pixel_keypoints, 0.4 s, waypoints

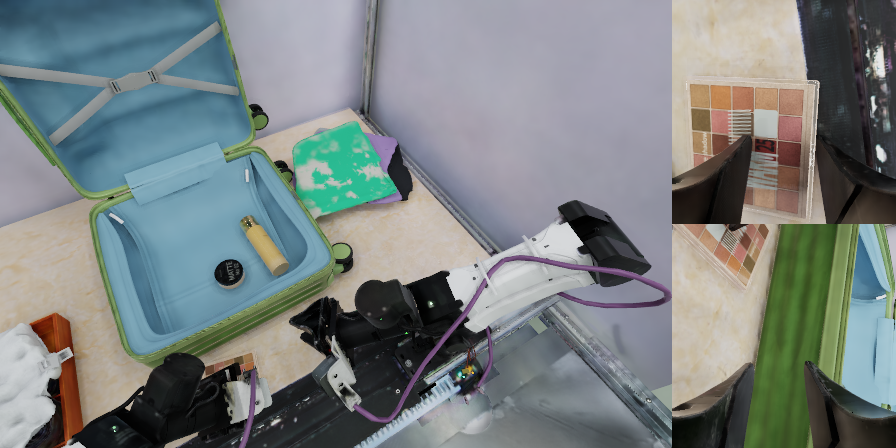R -63 194 661, -91 34 25, -42 -81 -42, 39. L -183 322 671, 53 14 83, 34 87 -37, 47. Camera 753, 0 -60 -80

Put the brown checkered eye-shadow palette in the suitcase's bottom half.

R526631500472674498459644502 L341796494403791497396739493
